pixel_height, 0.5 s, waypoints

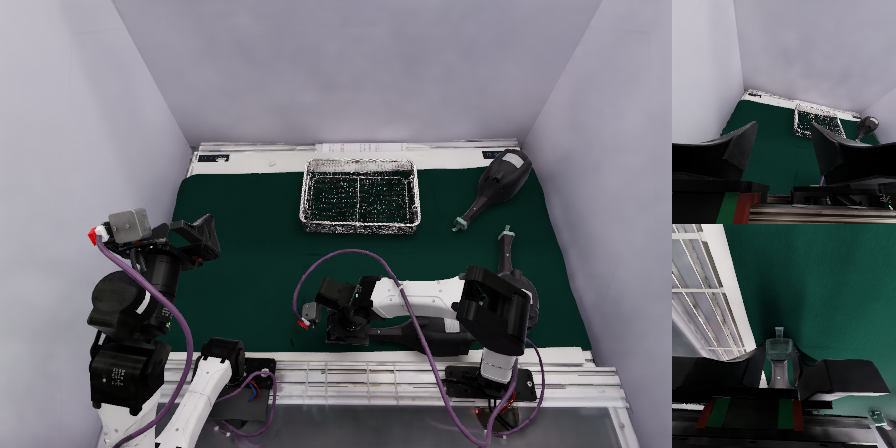R 16 946 275, -23 97 -2, 1 3 100, 40. L -285 541 351, -5 -3 100, 97 -24 4, 86. Camera 964, -3 84 54, 100 4 0

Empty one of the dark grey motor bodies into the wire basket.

R320330031502499508460 L185225423
